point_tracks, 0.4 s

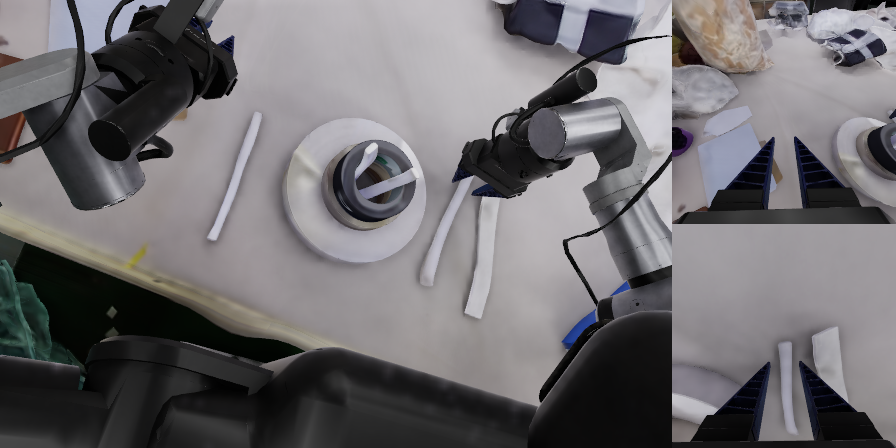R 238 -71 960, -29 14 95, 84 51 18, 44. L -146 -239 653, 27 -60 76, 81 56 16, 31. Camera 849, 29 -14 -95
0: (505.2, 169.4, 0.846)
1: (452.2, 175.8, 0.954)
2: (479.9, 194.0, 0.966)
10: (169.9, 67.8, 0.562)
11: (236.0, 44.6, 0.657)
12: (201.4, 19.2, 0.649)

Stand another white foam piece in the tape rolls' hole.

0: (505.2, 170.5, 0.848)
1: (452.2, 176.7, 0.956)
2: (480.2, 195.1, 0.967)
10: (170.0, 68.0, 0.562)
11: (236.1, 44.8, 0.657)
12: (201.4, 19.3, 0.649)
